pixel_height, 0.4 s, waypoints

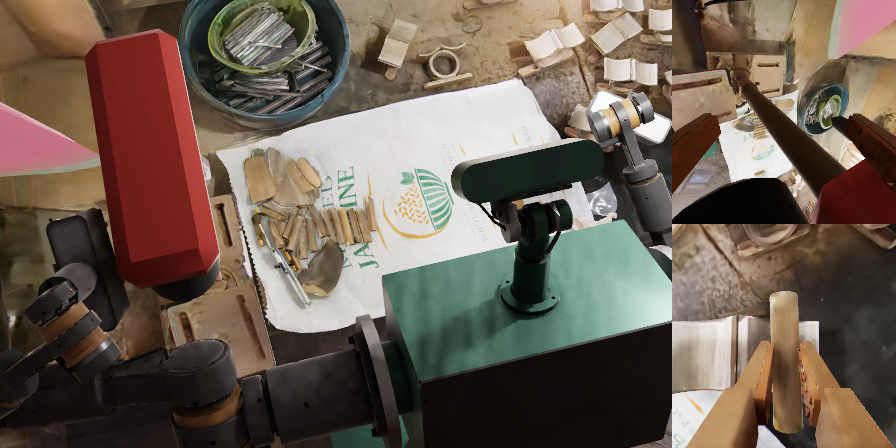R 562 1417 746, 19 91 37, 88 1 -47, 12. L -308 1028 342, -6 88 48, -25 -48 84, 72. Camera 1524, 0 94 35, 100 0 0

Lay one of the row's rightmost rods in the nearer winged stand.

R617127097499501500515 L110255495500500500500
